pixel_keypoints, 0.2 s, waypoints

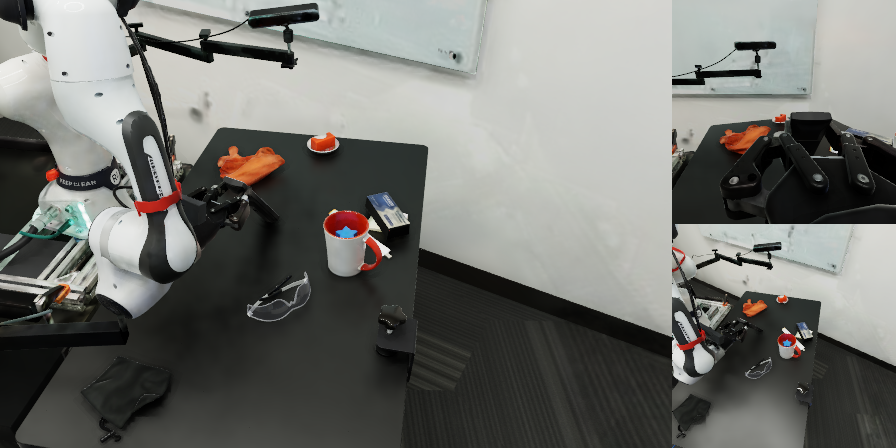R -199 -71 1151, 47 -61 64, 88 30 -37, 49. Camera 819, 0 -78 -63

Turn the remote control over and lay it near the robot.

R354516485388466487400472500
